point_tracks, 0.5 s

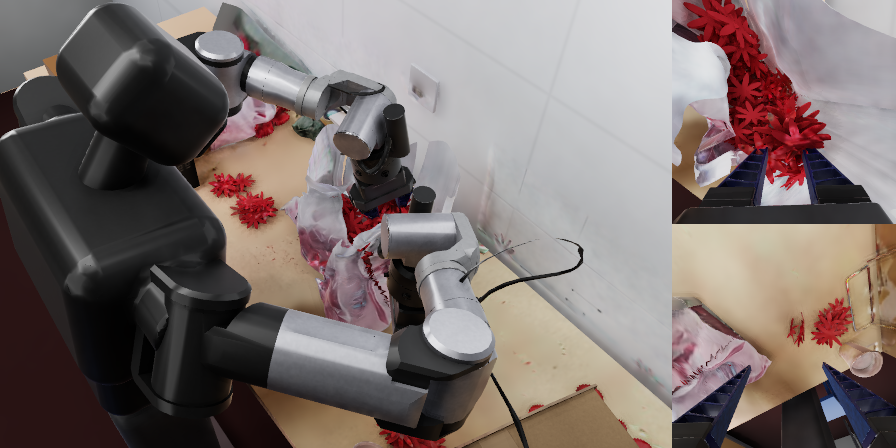R 112 205 1144, 0 65 76, 3 76 -65, 103. L 106 -17 1283, 19 52 83, 91 -41 5, 44. Camera 1141, 0 -66 -75
0: (404.6, 301.5, 1.053)
1: (395.9, 310.4, 1.184)
2: (402.6, 371.3, 1.103)
10: (381.6, 180.7, 1.183)
11: (404.0, 209.0, 1.285)
12: (374.6, 222.1, 1.282)

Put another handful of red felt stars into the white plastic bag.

0: (404.7, 301.4, 1.053)
1: (396.2, 310.3, 1.184)
2: (402.8, 371.3, 1.104)
10: (382.6, 203.0, 1.240)
11: (393.8, 232.7, 1.341)
12: (385.1, 236.6, 1.340)
